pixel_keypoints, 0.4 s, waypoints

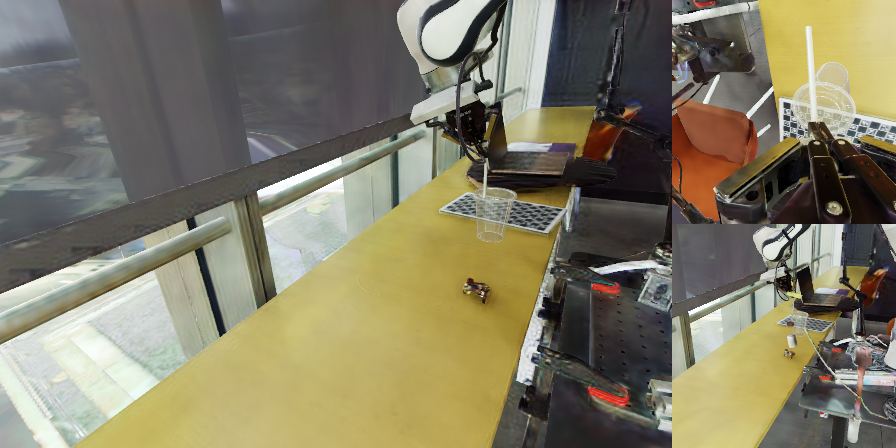R 329 -159 766, 55 76 34, -65 14 75, 4. Camera 428, -9 -91 -40

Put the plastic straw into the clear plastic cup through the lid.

R628313527664366528657367525
